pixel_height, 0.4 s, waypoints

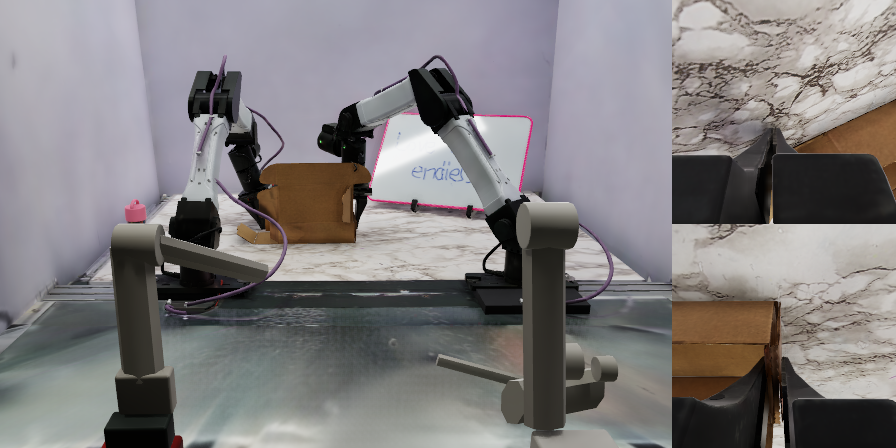R 40 422 1416, -1 98 19, 100 1 3, 8. L -184 447 1488, 35 94 3, 92 -33 -22, 0. Camera 461, 0 29 96, 100 0 0

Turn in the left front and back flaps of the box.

R353223034500500500492 L269220025497500496500
